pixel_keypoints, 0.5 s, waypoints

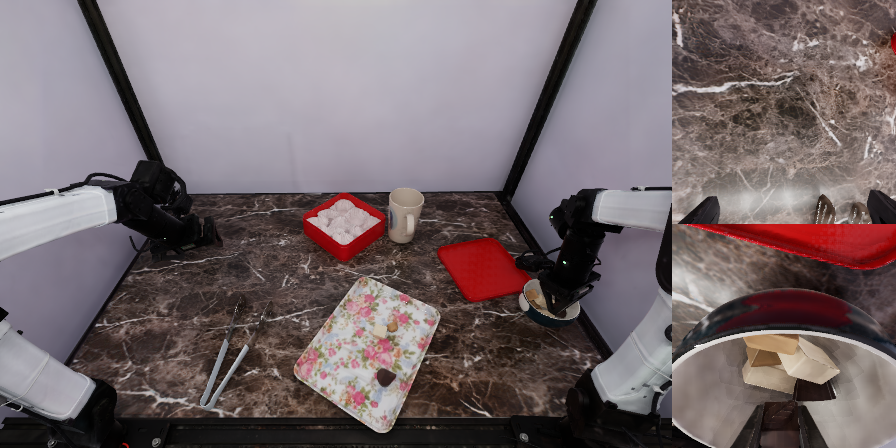R 478 178 695, 7 86 51, 90 -27 34, 23. L -313 56 738, 23 40 89, 95 -30 -11, 95. Camera 652, -1 -76 -65

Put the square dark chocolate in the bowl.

R736557500711630496728616503 L328505500387525500342547500
